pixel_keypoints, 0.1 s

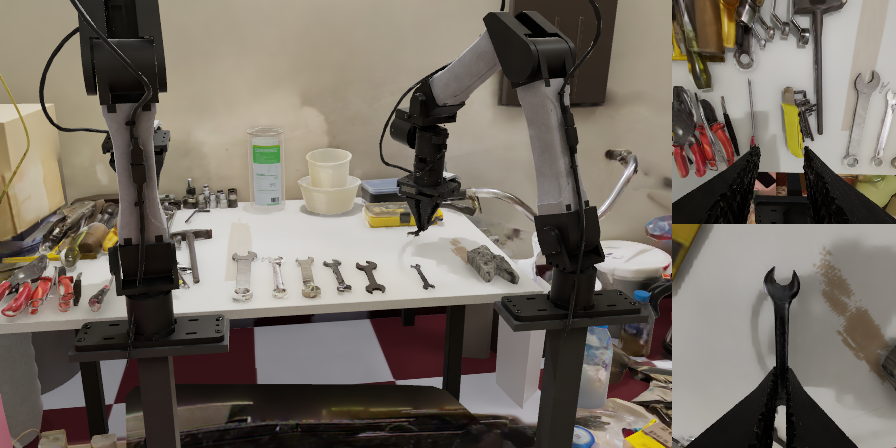R 172 1 1283, -4 92 39, 81 26 -53, 9. L -328 -64 1108, -2 87 50, 99 -4 12, 40. Camera 456, 0 -95 -32

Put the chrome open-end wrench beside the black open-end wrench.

R591409478579495479589499483 L300345500329443500289445500
